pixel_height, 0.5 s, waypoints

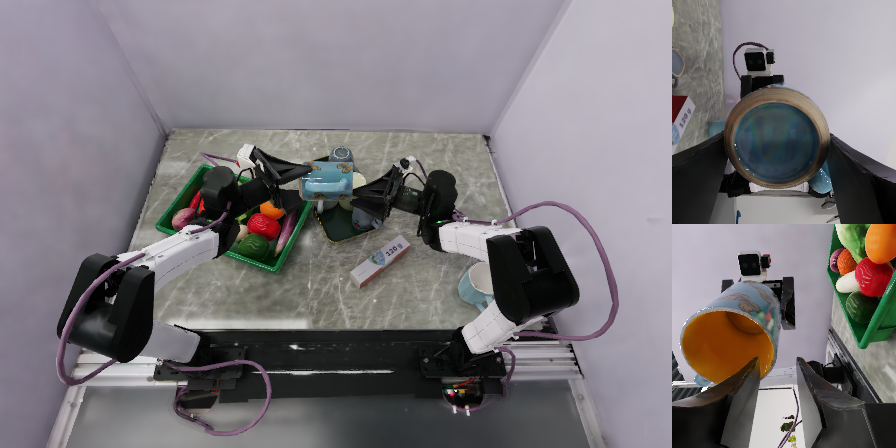R 62 632 459, -92 3 39, 2 100 -4, 36. L -56 591 466, 81 2 59, 1 -100 2, 87. Camera 863, 2 86 51, 100 -2 0

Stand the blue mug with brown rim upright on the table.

R343191240503504501496 L306181272500500500459
